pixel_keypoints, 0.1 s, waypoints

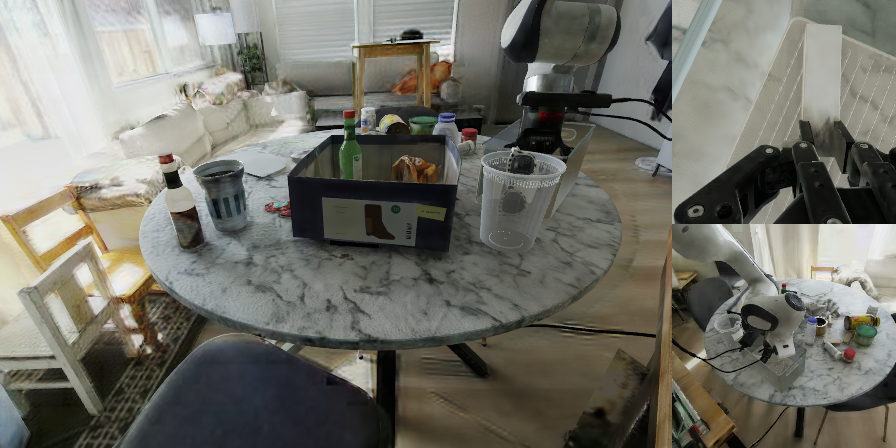R 411 -76 731, -9 99 10, -95 -12 30, 21. Camera 339, -6 -87 -49

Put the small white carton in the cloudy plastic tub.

R707313477704403478694403470
